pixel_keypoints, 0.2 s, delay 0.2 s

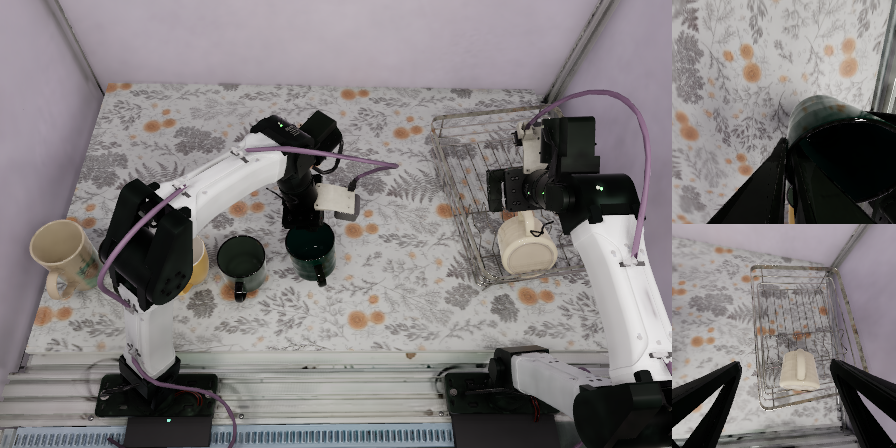R 314 -67 834, 7 -15 99, 99 -11 -9, 93. L -43 3 927, 17 52 84, -2 85 -52, 6. Camera 939, 4 -51 -86

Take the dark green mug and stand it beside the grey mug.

R715473525660480526730466517 L469461527472519529474505525
